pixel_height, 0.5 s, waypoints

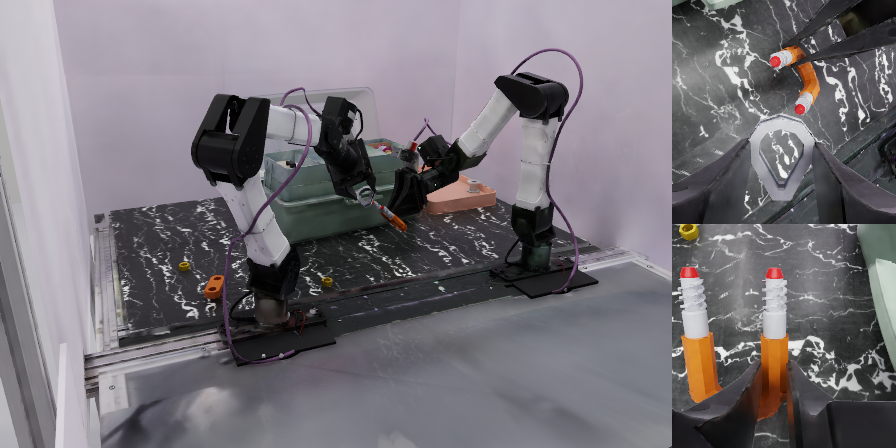R 131 497 1323, -88 26 -40, -41 3 91, 17. L 60 407 1237, 36 57 74, 89 -44 -9, 42. Camera 583, 0 37 93, 100 0 0

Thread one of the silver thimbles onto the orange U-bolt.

R383200119505492518483 L372183186505502493458
